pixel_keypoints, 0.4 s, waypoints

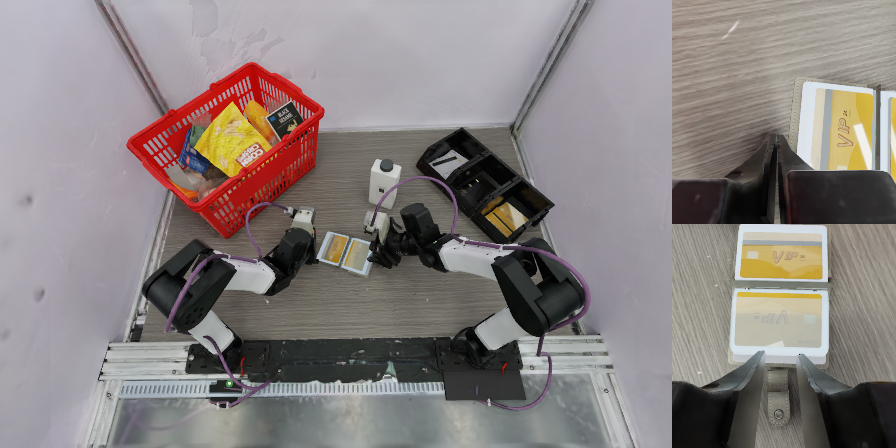R 99 79 998, -75 8 65, 32 -82 47, 28. L -65 57 1046, 28 -43 86, 96 11 -26, 0. Camera 952, -3 -50 -86

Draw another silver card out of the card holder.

R576546507536556508540537504 L463564506482530504475529504
